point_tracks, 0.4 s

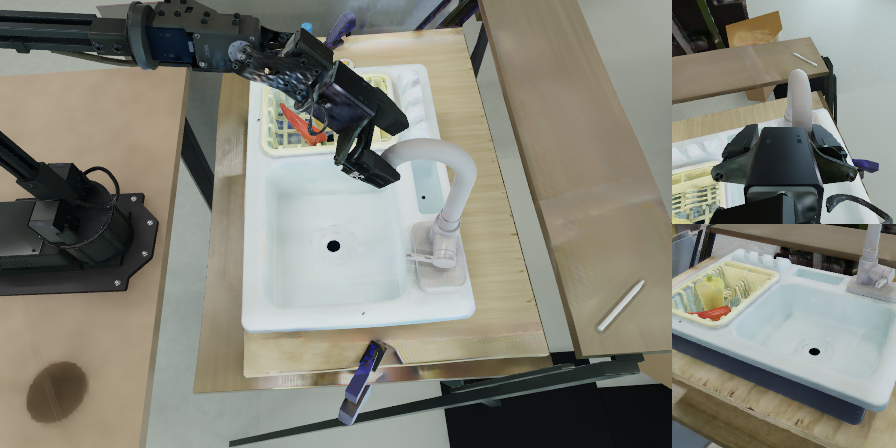R 50 -72 444, 76 43 48, -20 87 -46, 55. Camera 563, -3 -47 -88
0: (286.1, 74.5, 0.385)
1: (394.2, 118.3, 0.461)
2: (382.6, 181.1, 0.426)

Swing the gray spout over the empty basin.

0: (286.5, 70.9, 0.386)
1: (393.6, 115.0, 0.462)
2: (382.2, 178.1, 0.428)
